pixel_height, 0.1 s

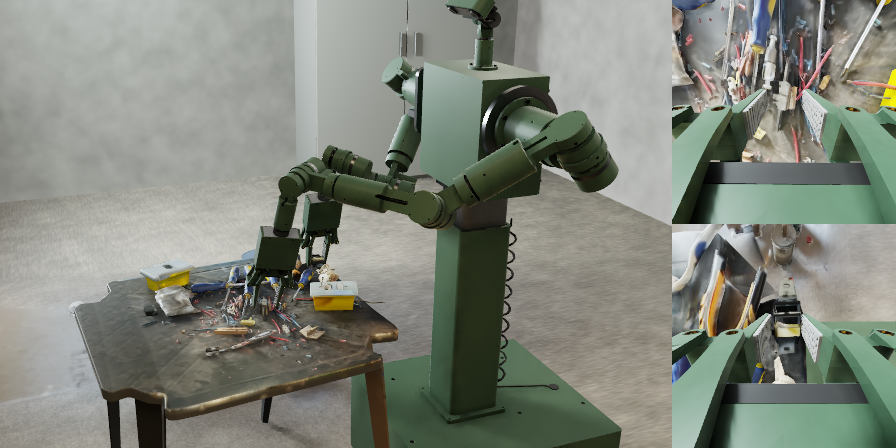R -55 835 2010, -12 94 32, 94 0 34, 37. L -170 829 1725, -21 94 27, 96 15 22, 44. Camera 860, 0 34 94, 100 0 0

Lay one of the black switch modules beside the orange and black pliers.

R316259022500500500493 L266302029500500500501
